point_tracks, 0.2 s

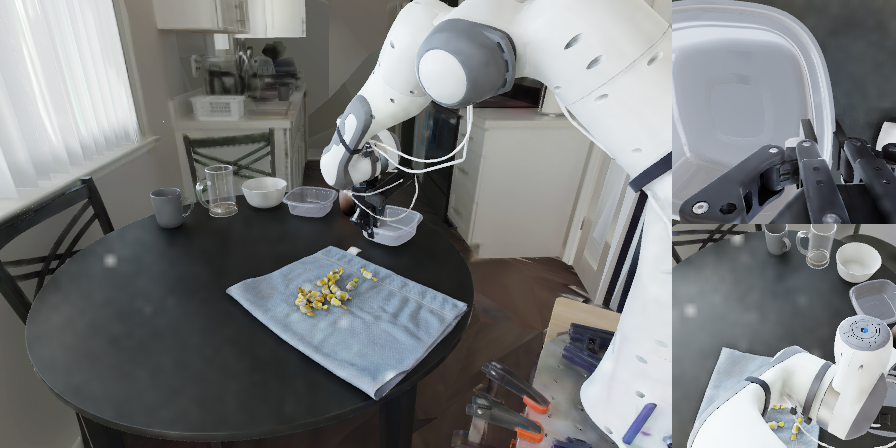R 104 24 1080, 20 82 54, -67 52 -53, 15. Camera 507, 0 -91 -41
0: (366.4, 195.9, 1.015)
1: (376.9, 229.2, 1.089)
2: (369.1, 235.9, 1.071)

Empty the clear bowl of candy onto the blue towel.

0: (365.2, 197.5, 1.020)
1: (374.0, 231.1, 1.094)
2: (369.6, 235.1, 1.083)
